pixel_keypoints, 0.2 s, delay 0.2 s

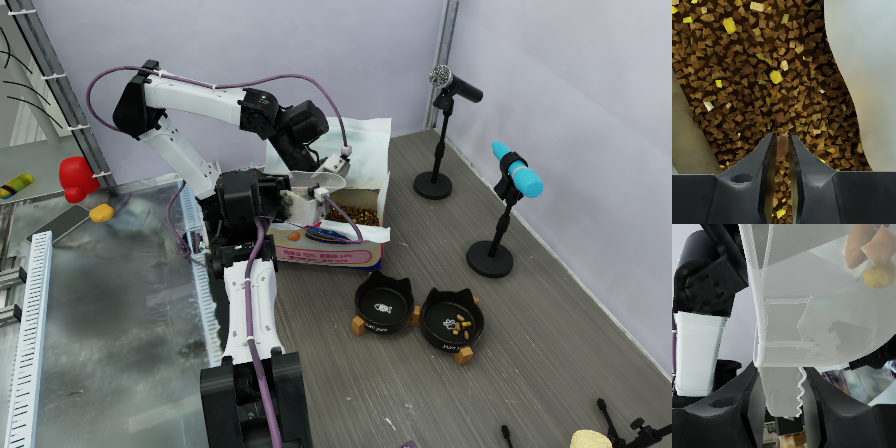R -147 -81 820, 15 -57 81, 12 82 56, 26. L -45 -39 1009, 51 77 38, -46 62 -64, 8. Camera 843, 0 -70 -72

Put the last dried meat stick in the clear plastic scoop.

R400488500420427509423441491 L450406495478475497482467493
